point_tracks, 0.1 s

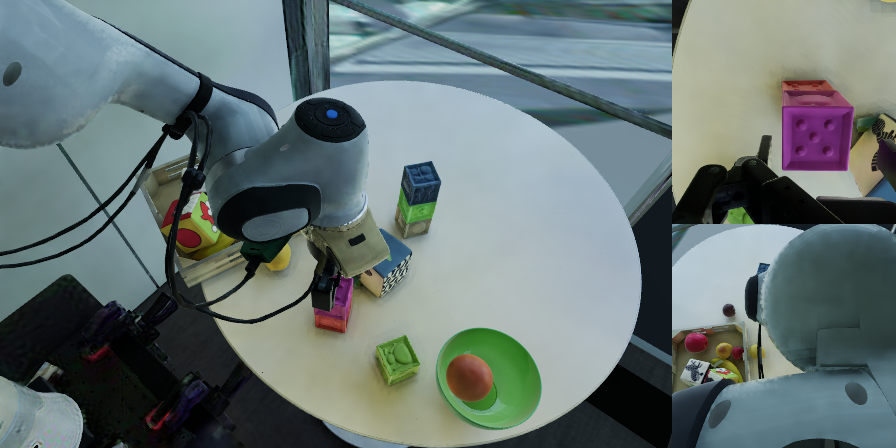R -3 93 715, 0 58 82, 27 -79 56, 78. Camera 758, 0 -59 -81
0: (334.1, 241.1, 0.617)
1: (325.7, 309.1, 0.688)
2: (342.2, 256.6, 0.743)

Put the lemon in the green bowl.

0: (313.4, 218.2, 0.621)
1: (303.7, 287.7, 0.692)
2: (328.3, 239.4, 0.745)
